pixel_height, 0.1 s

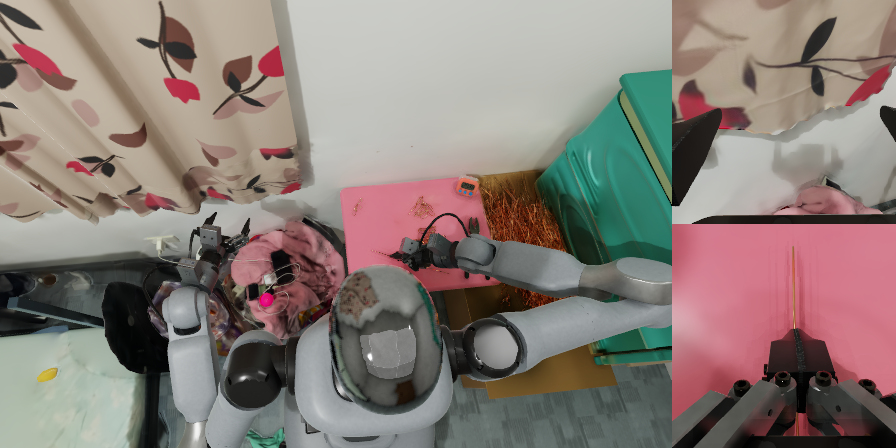R 159 1167 370, -63 75 22, 33 0 94, 1. L -305 965 427, 20 29 94, 98 -4 -20, 98. Camera 1177, -2 92 38, 100 2 0

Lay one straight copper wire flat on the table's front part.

R392257009500501500499
